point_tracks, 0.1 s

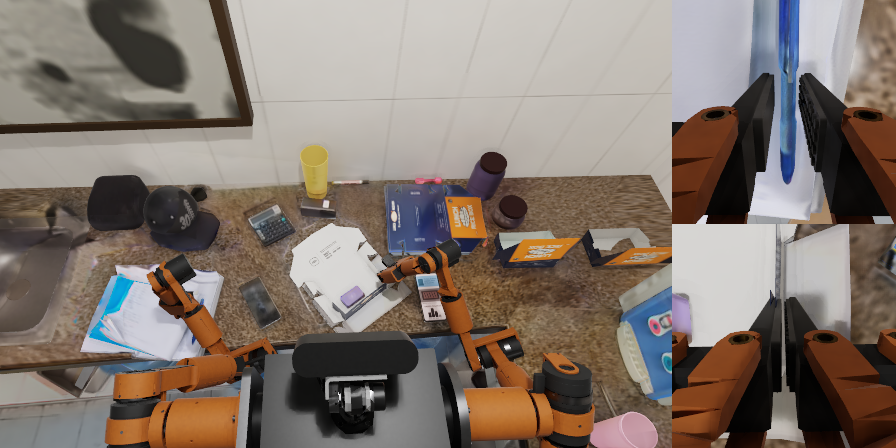R 148 164 1313, -24 20 95, 80 -51 31, 2. L -434 298 1261, 1 49 87, 100 4 -3, 15. Camera 1257, -1 -53 -85
0: (395.7, 271.2, 1.199)
1: (379.1, 276.4, 1.310)
2: (384.3, 272.7, 1.316)
10: (183.7, 307.7, 1.157)
11: (202.3, 319.8, 1.261)
12: (191.0, 319.3, 1.262)

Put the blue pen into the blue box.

0: (395.7, 271.2, 1.199)
1: (379.3, 276.3, 1.310)
2: (384.0, 272.9, 1.316)
10: (183.6, 307.8, 1.156)
11: (200.4, 319.8, 1.261)
12: (192.9, 319.4, 1.262)
